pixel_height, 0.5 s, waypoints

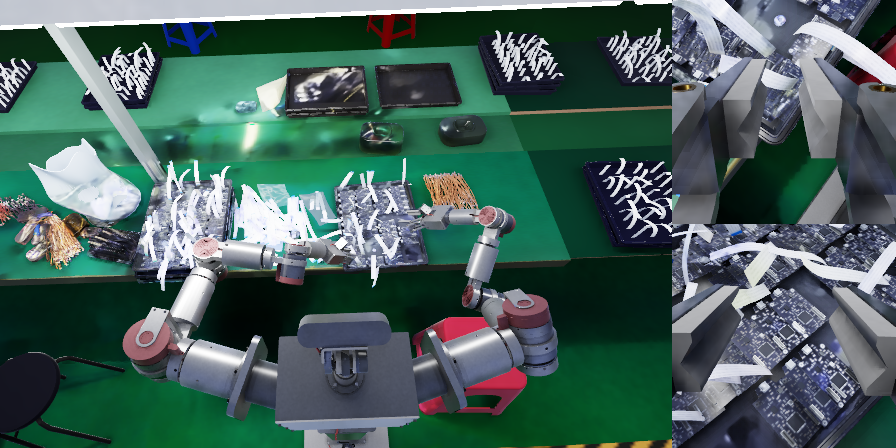R 238 1196 760, -59 68 43, 59 1 80, 49. L 26 1195 611, 45 81 37, 64 -1 -77, 17. Camera 1344, -2 85 52, 100 2 0

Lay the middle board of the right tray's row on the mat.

R405218148500500500499 L348253158501500500501
